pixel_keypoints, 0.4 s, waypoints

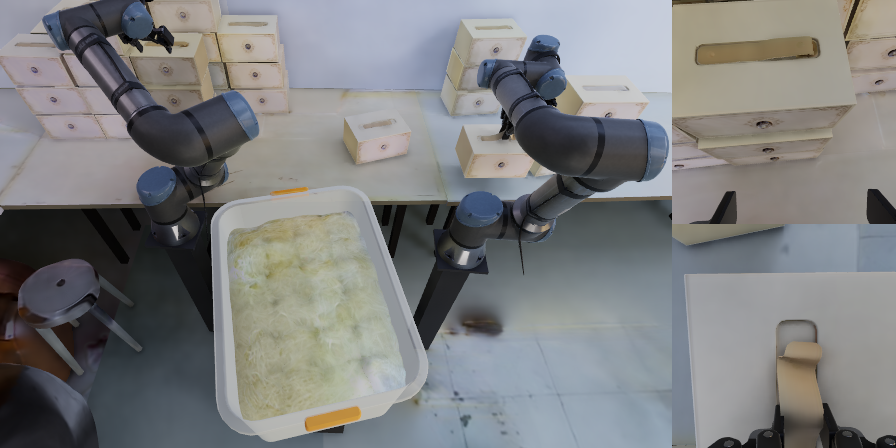R 573 -307 1337, -3 62 78, 4 78 -62, 27. L -563 -543 1235, 1 18 98, 100 5 -2, 88. Camera 1057, 2 -63 -78

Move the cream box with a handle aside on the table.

R677333521663374513664379526
